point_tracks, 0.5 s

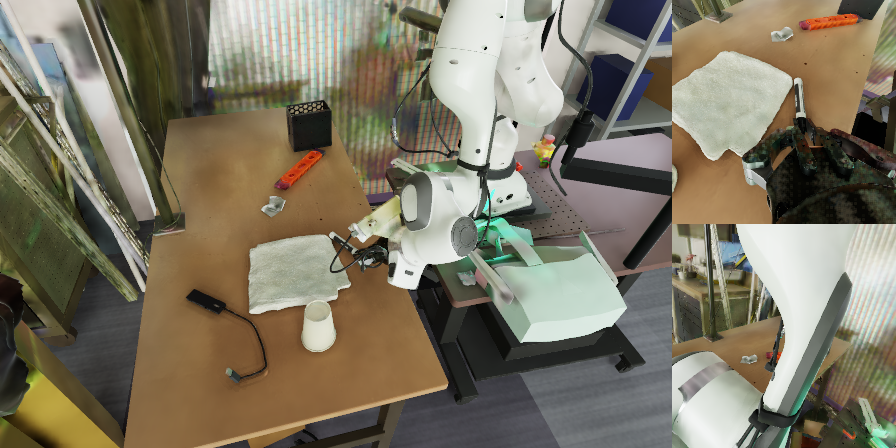R 62 76 1011, -49 16 85, 71 -48 51, 19. Camera 764, 0 -73 -69
0: (390.3, 249.4, 0.908)
1: (355.5, 258.8, 1.001)
2: (366.3, 250.6, 1.021)

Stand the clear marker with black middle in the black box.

0: (389.5, 229.1, 0.884)
1: (357.0, 239.5, 0.981)
2: (362.8, 235.7, 0.992)
